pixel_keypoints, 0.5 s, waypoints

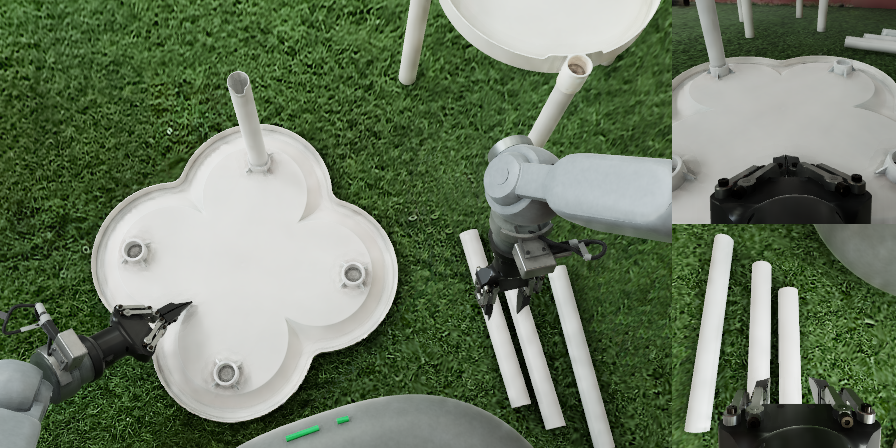R 248 130 1198, 7 60 79, -97 22 -8, 43. L -230 124 1249, 66 -35 67, 63 74 -24, 0. Camera 1248, 0 -31 -95

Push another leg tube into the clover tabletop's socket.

R668573529679633526643645527 L288671500356627500349613500
